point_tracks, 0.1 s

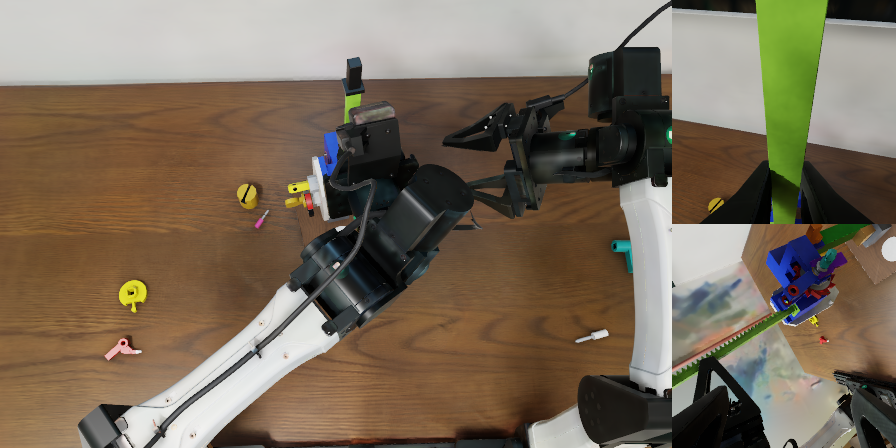R 153 -72 633, -81 0 58, 39 75 54, 69. L 20 -105 615, -23 -79 57, 97 -23 9, 16. Camera 932, 0 -38 -93
0: (565.7, 157.9, 0.563)
1: (451.1, 134.4, 0.609)
2: (469.7, 193.2, 0.657)
10: (381.2, 214.5, 0.547)
11: (367.1, 133.0, 0.617)
12: (338.0, 139.3, 0.613)

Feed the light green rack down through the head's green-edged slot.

0: (565.8, 158.1, 0.563)
1: (451.1, 134.2, 0.609)
2: (469.8, 193.3, 0.658)
10: (375.7, 215.7, 0.548)
11: (357.0, 135.8, 0.618)
12: (340.7, 139.3, 0.617)
